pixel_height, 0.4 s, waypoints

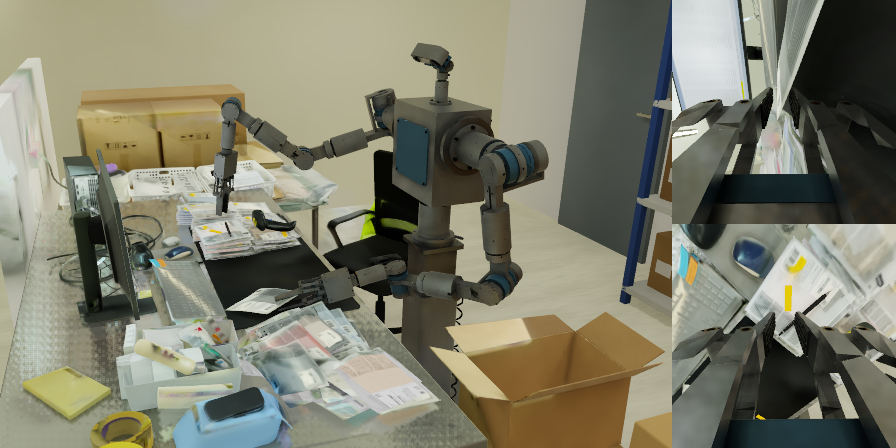R -403 717 2110, -15 99 7, 41 0 91, 26. L -161 851 1661, -96 24 -16, 24 97 3, 22. Camera 886, 0 34 94, 100 0 0

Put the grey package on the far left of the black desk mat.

R222211165500501500501 L285303031503499490503
